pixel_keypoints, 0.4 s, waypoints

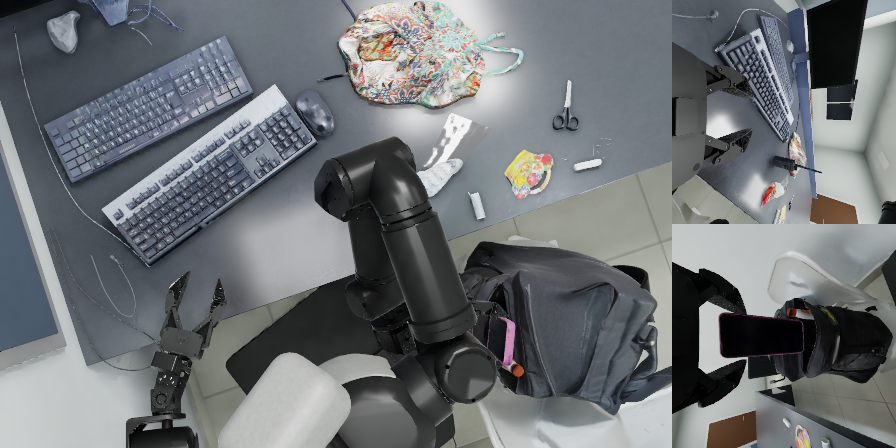R 327 223 1246, 88 11 47, 11 -99 3, 83. L -273 112 1334, 23 -92 32, 97 24 -1, 58. Camera 1432, 0 -3 -100

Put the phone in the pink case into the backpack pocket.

R611653566656690561660629562 L351665500388589500349573500
